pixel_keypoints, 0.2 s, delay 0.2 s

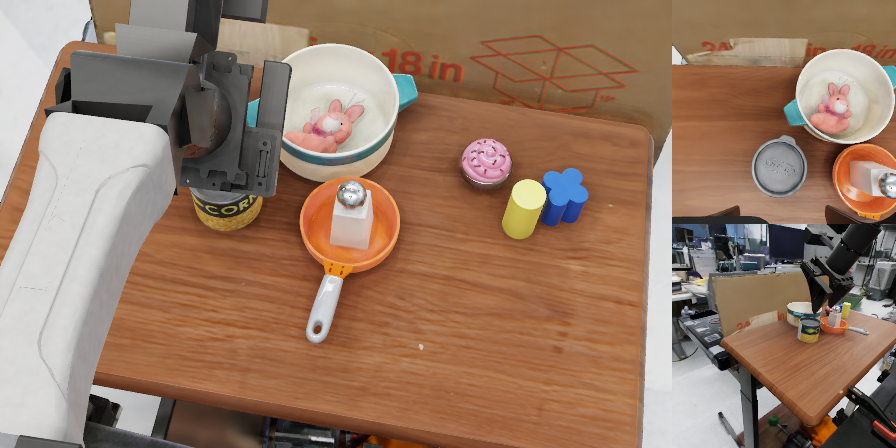R -102 -39 794, 8 -7 99, 99 14 -7, 74. Camera 798, 0 -46 -89

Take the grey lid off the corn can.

R343428516323411513433433513
